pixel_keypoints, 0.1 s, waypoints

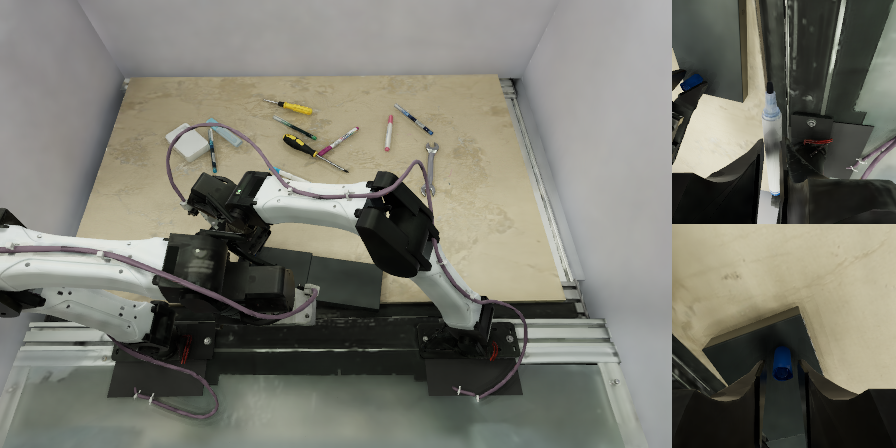R -182 60 858, -29 32 90, 50 -75 43, 27. L -168 146 706, 11 30 95, -1 95 -30, 14. Camera 830, 0 -49 -87

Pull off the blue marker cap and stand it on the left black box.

R420491442405535447421505452 L378609501405631504406613498
